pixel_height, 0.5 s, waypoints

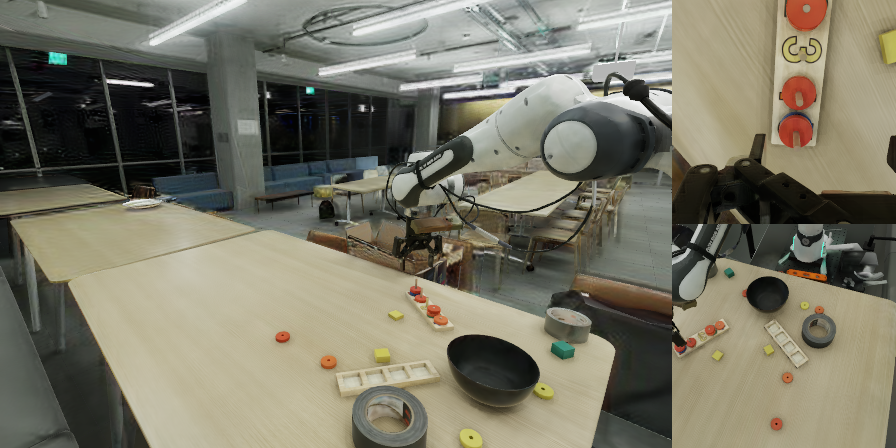R 239 394 917, 1 100 1, -98 1 -22, 84. Camera 508, 0 26 96, 100 1 0

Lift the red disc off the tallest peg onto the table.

R415267116499503501500
